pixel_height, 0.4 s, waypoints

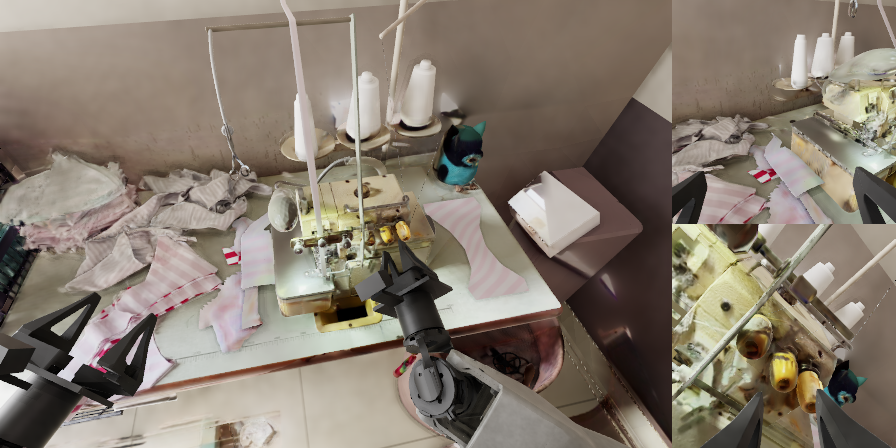R 96 445 321, -18 -1 98, 69 -72 12, 33. L -275 390 188, 33 0 94, 94 0 -33, 89. Base. Head -10 50. Camera 622, 0 76 65, 100 0 0

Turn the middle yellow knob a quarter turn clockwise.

R392254173498499500501 L119313232499499500499 B500500500 E500499
